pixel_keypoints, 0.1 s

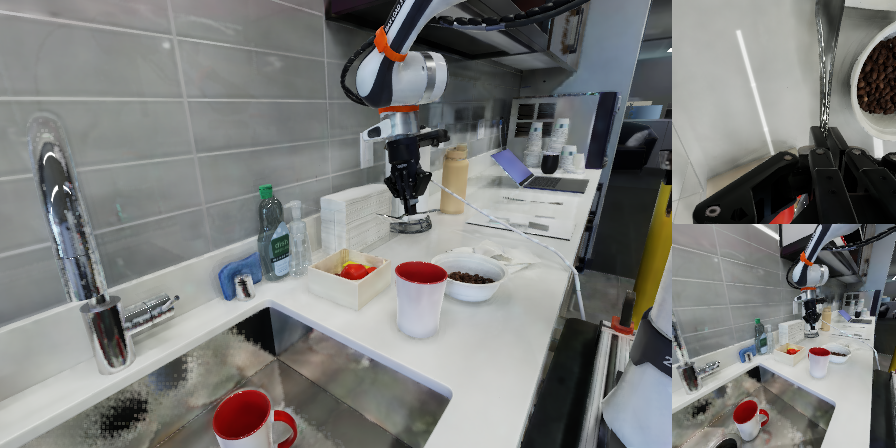R 175 -32 761, 15 98 12, 56 2 -83, 7. Camera 372, -4 -95 -32

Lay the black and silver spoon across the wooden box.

R558402478562480480569479489
